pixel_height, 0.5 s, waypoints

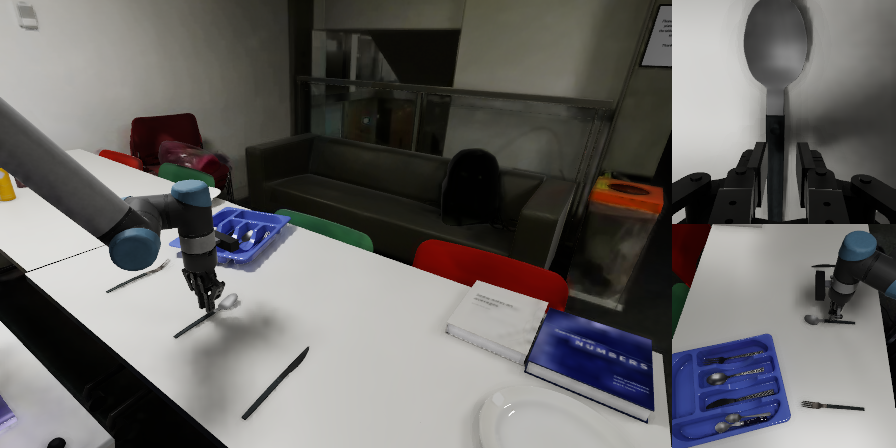R -298 567 763, 0 100 0, 82 0 -57, 19. Camera 616, 1 41 91, 100 -3 0

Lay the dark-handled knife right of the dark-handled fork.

R251312104500493500500
